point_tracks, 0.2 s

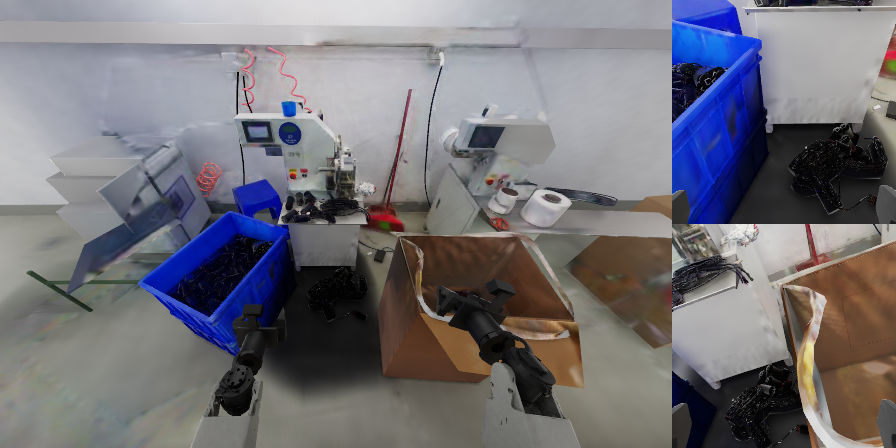R 310 182 556, 1 -35 94, 94 32 11, 89. L -203 261 637, -1 -37 93, 100 1 2, 89. Base. Head 0 42. Camera 751, 1 -74 -67
0: (486.5, 333.0, 0.443)
1: (437.7, 288.5, 0.550)
2: (475.1, 300.6, 0.562)
10: (253.1, 349.6, 0.526)
11: (285.6, 312.6, 0.638)
12: (248.5, 312.5, 0.636)
base: (0.000, 0.000, 0.000)
head: (0.000, 0.735)

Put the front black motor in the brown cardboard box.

0: (486.5, 332.9, 0.443)
1: (437.8, 288.4, 0.550)
2: (475.2, 300.5, 0.562)
base: (0.010, 0.001, -0.001)
